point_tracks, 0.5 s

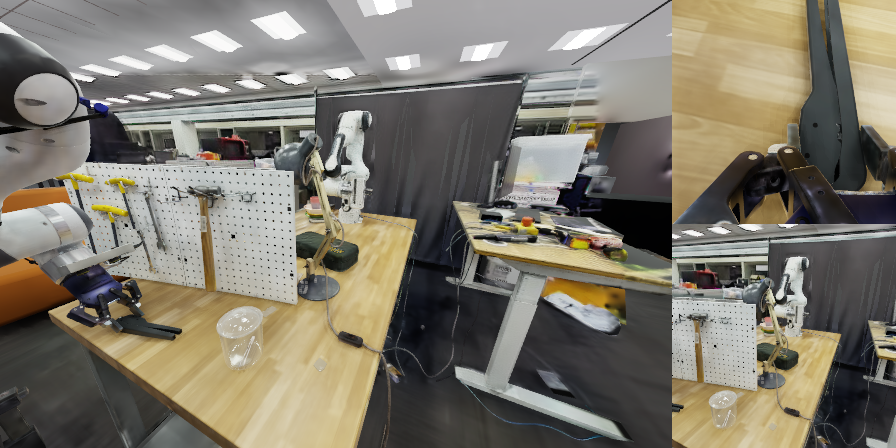R -549 256 571, 64 77 10, -20 29 -94, 47. Camera 451, 2 -95 -30
0: (95.1, 287.1, 0.559)
1: (142.0, 312.0, 0.602)
2: (114.2, 329.8, 0.539)

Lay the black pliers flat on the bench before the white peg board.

0: (96.0, 288.1, 0.560)
1: (147.9, 309.5, 0.617)
2: (108.6, 335.1, 0.528)
